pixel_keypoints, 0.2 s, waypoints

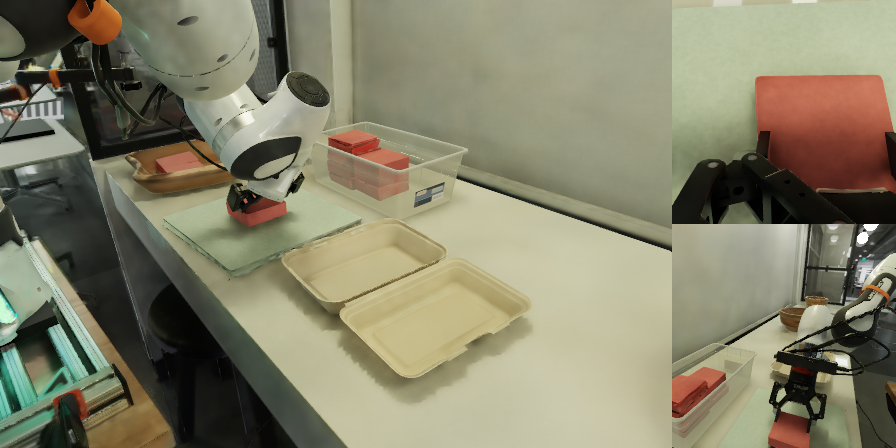R -156 -33 920, -35 46 82, 81 -29 51, 78. Camera 409, -5 -89 -45

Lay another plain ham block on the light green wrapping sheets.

R438428504411483514436471492
